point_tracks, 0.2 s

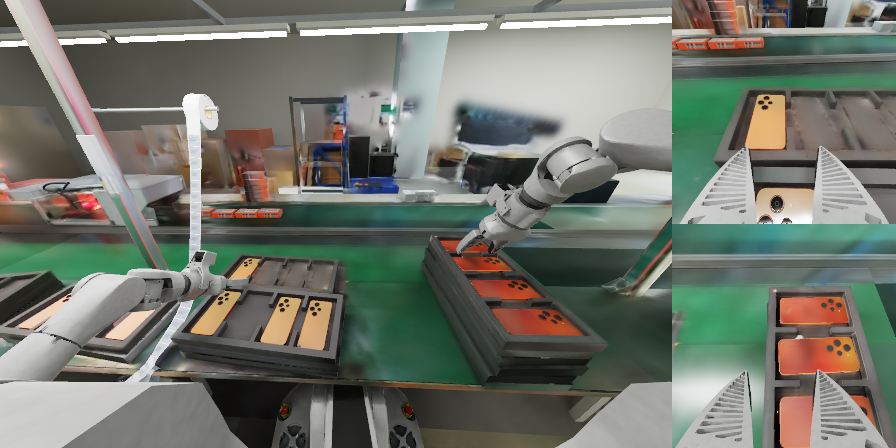R 438 82 645, 4 57 82, 100 1 -5, 86. L -385 212 775, 10 22 97, 99 4 -11, 89. Base. Camera 654, -1 -89 -45
0: (499.0, 229.2, 0.546)
1: (458.0, 249.8, 0.648)
2: (492.9, 250.3, 0.642)
10: (212.1, 282.1, 0.658)
11: (247.5, 281.3, 0.769)
12: (220.4, 279.3, 0.781)
base: (0.000, 0.000, 0.000)

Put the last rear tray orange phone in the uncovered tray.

0: (499.0, 229.2, 0.546)
1: (457.8, 249.8, 0.648)
2: (493.2, 250.3, 0.642)
10: (219.4, 273.6, 0.710)
11: (251.3, 274.2, 0.821)
12: (225.5, 272.4, 0.832)
